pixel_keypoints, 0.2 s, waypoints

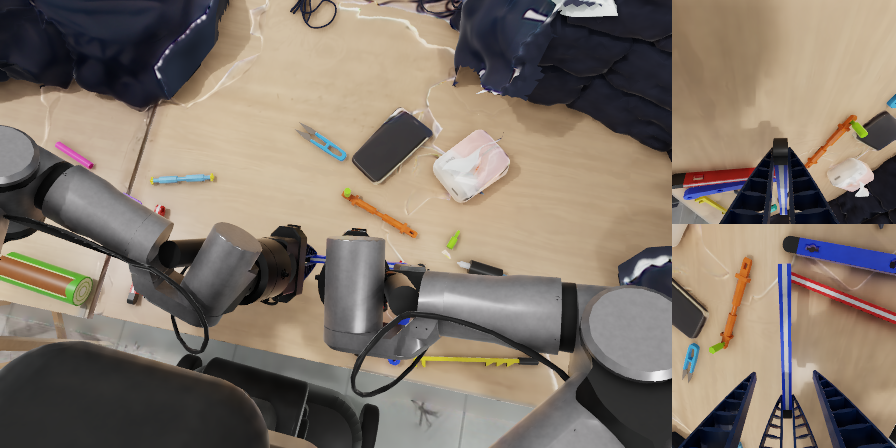R 22 67 804, 3 -5 100, -8 100 5, 56. L -41 62 846, 36 -1 93, 8 -100 -4, 12. Camera 911, 0 -22 -98

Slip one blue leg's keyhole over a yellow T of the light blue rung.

R512576511514538510511581509 L445561500478544500476560500
